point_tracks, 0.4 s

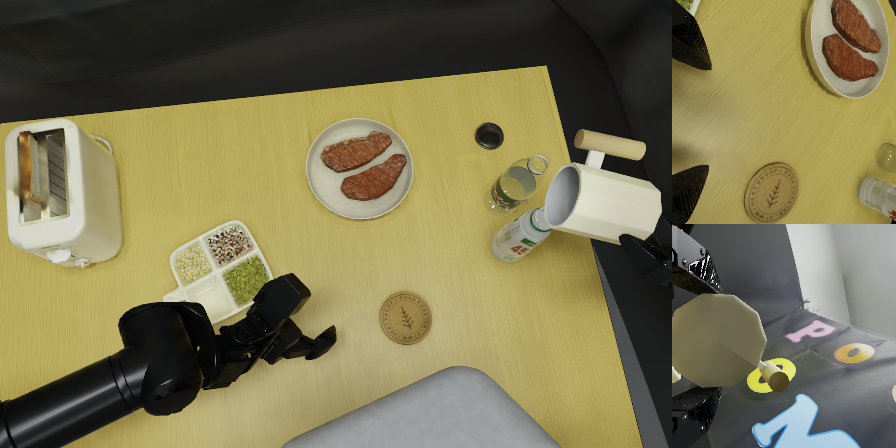R 345 -17 667, -83 -44 -34, 13 -75 65, 80. L -35 146 953, 48 -15 87, 69 68 -26, 91. Camera 1017, 0 -26 -96
0: (674.0, 250.6, 0.708)
1: (622.9, 241.0, 0.635)
2: (605.7, 182.0, 0.700)
10: (277.4, 327.8, 0.849)
11: (337.8, 329.2, 0.939)
12: (295.2, 284.1, 0.968)

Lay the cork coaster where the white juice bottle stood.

0: (673.8, 250.5, 0.708)
1: (618.9, 227.9, 0.648)
2: (608.8, 193.3, 0.687)
10: (206.8, 322.9, 0.795)
11: (278.7, 315.7, 0.886)
12: (229.7, 272.8, 0.911)
